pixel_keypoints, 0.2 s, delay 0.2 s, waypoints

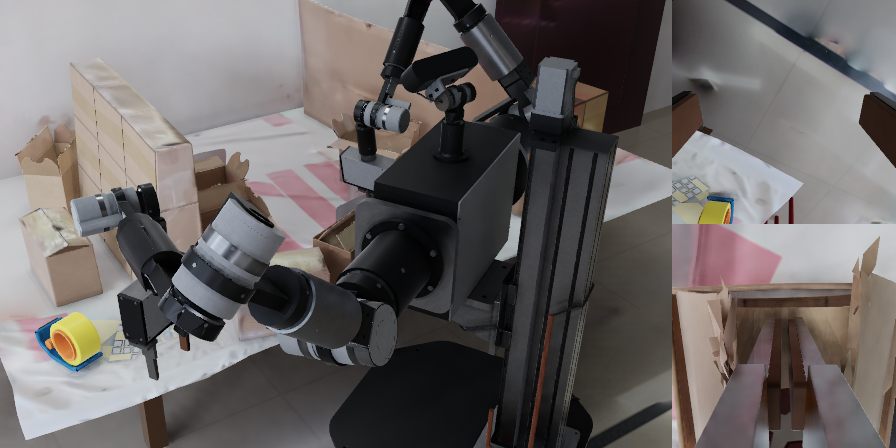R 97 -32 2108, 12 76 64, 81 29 -50, 3. L -274 219 1398, 1 86 51, -47 45 -76, 74. Base. Head -22 47. Camera 1191, 0 -86 -51

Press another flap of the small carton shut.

R535418498537475497542478499 L327610500 B500500500 E501500
